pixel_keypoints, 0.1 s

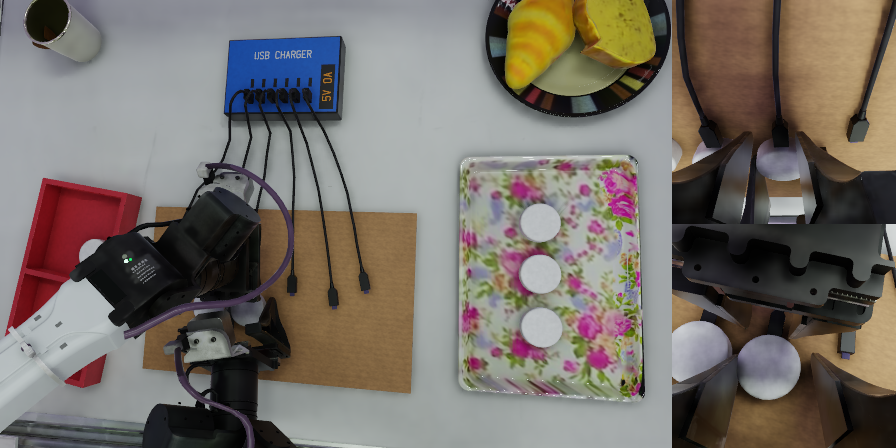R -121 117 707, -6 -86 50, 96 -19 -21, 59. L -130 78 712, 18 -5 98, 98 2 -18, 34. Camera 705, -19 -11 -98

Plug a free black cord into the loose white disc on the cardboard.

R409759500385635499434620504 L372604499430578497390577500
